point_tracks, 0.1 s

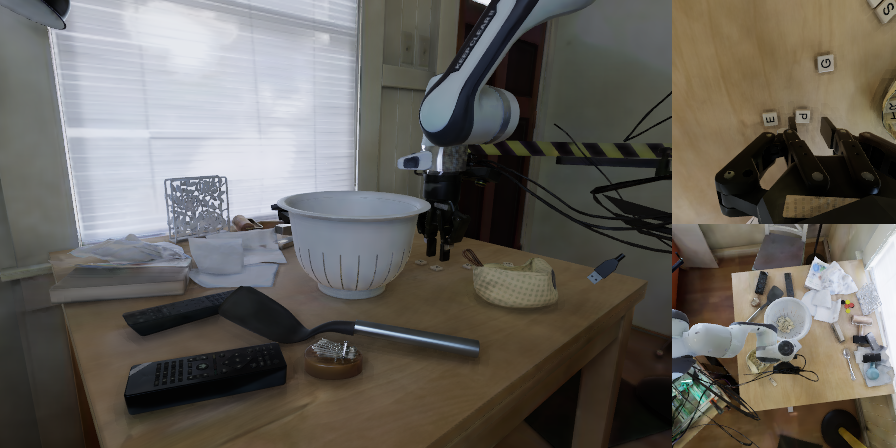R 210 60 812, -1 98 22, 50 19 -85, 35. Camera 275, 1 -97 -23
0: (441.5, 195.5, 0.785)
1: (428.4, 249.8, 0.835)
2: (447.6, 256.7, 0.788)

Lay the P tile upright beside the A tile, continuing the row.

0: (441.0, 199.6, 0.788)
1: (427.6, 253.5, 0.838)
2: (446.8, 260.6, 0.791)
